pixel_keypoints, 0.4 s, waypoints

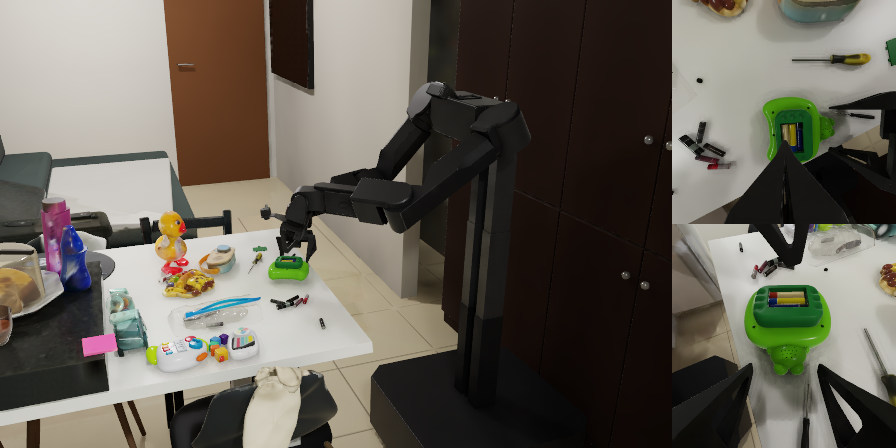R -130 110 2018, -8 83 -55, -99 -3 11, 77. L -146 75 1905, -30 87 39, 16 -35 92, 0. Camera 820, 0 -94 -34

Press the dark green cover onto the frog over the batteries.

R453479519462528521430524526 L481487466469540466467544466
